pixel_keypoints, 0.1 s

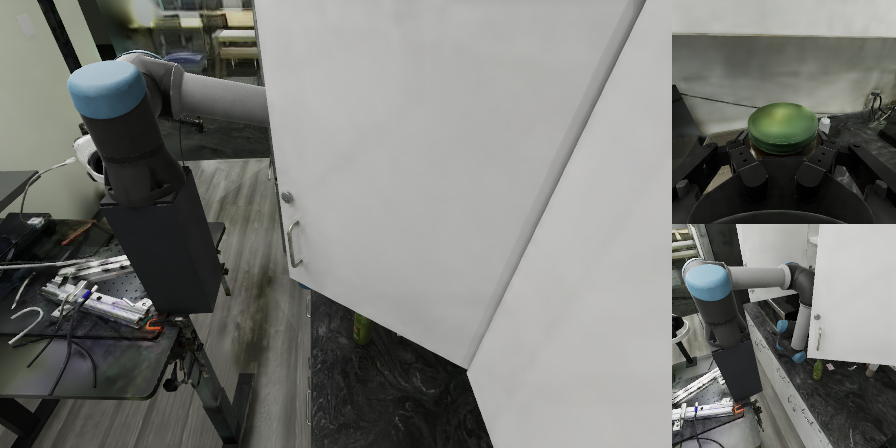R 164 51 1024, 94 33 3, -19 63 -75, 76. Camera 1037, 0 -77 -64

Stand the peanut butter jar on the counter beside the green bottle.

R510536563546545550544564582
